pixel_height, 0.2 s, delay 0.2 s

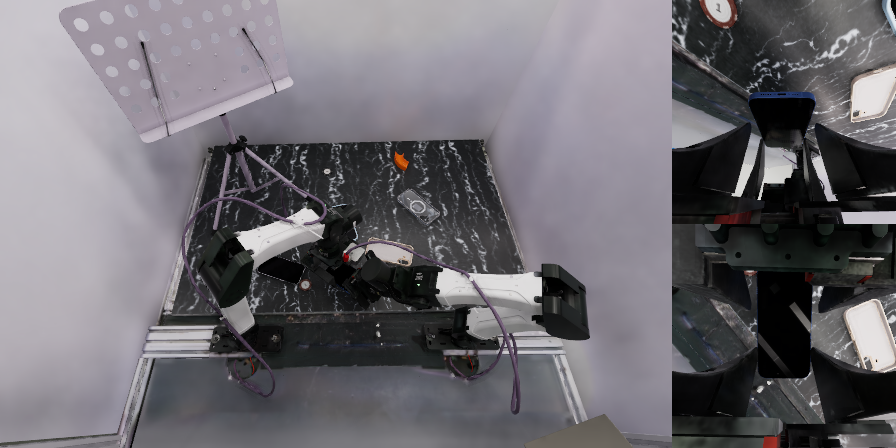R 46 852 306, -57 70 43, 61 0 79, 71. L -5 852 346, 4 100 -6, 63 2 78, 84. Camera 960, -2 86 51, 100 2 0

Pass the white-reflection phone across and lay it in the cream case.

R374274102500488500484 L319261127502491499501
